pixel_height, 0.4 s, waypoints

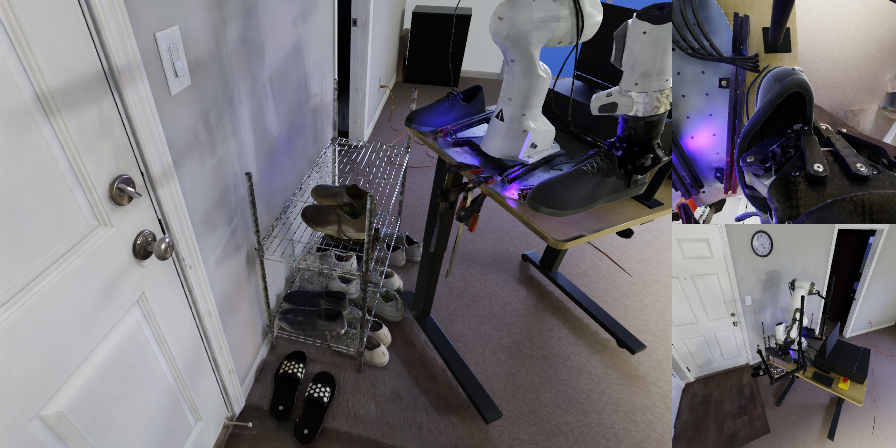R 650 458 725, 25 97 -6, 29 -14 -95, 7. Camera 570, 0 62 78, 100 0 0

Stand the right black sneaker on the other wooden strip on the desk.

R627188095500500500493
